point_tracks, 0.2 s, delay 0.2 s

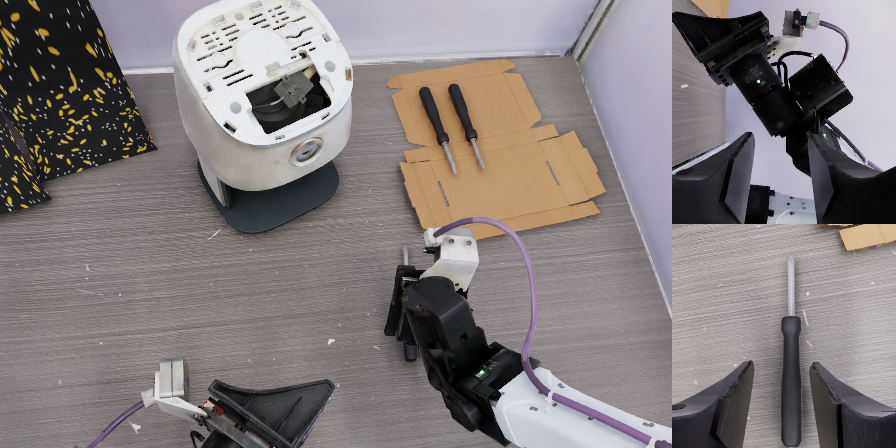R 105 103 862, -8 -45 89, 99 7 13, 40. L -20 176 662, 55 -71 44, 7 -48 -87, 41. Camera 866, 7 -47 -88
0: (432.4, 355.7, 0.755)
1: (391.6, 298.3, 0.858)
2: (434.5, 300.8, 0.866)
10: (246.7, 496.0, 0.609)
11: (318.1, 384.7, 0.635)
12: (315.4, 399.4, 0.689)

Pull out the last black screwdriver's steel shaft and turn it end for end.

0: (427.2, 361.3, 0.782)
1: (388.7, 313.1, 0.892)
2: (435.3, 314.8, 0.896)
10: (246.7, 496.0, 0.609)
11: (318.1, 384.6, 0.635)
12: (315.4, 399.4, 0.689)
